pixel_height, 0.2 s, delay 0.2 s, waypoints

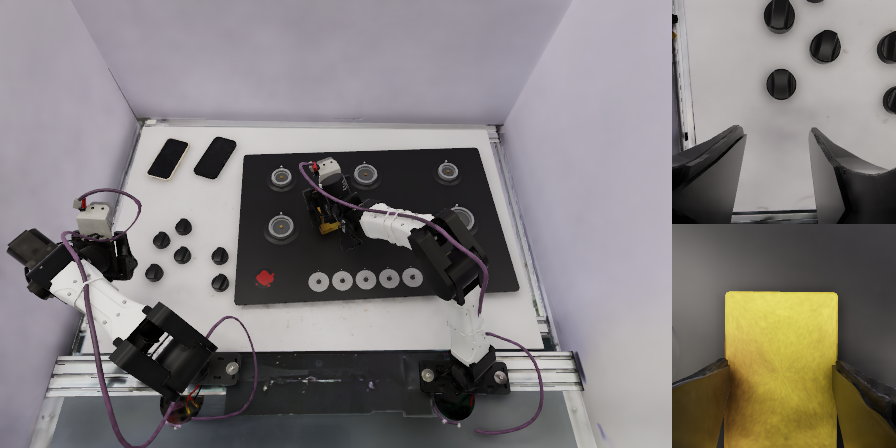R -2 937 587, -33 64 69, 90 0 43, 70. L -447 820 371, 3 71 71, 100 -2 -2, 46. Camera 992, 2 87 50, 100 -2 0

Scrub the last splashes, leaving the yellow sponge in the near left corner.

R330238030487494492459 L122261171499499500501
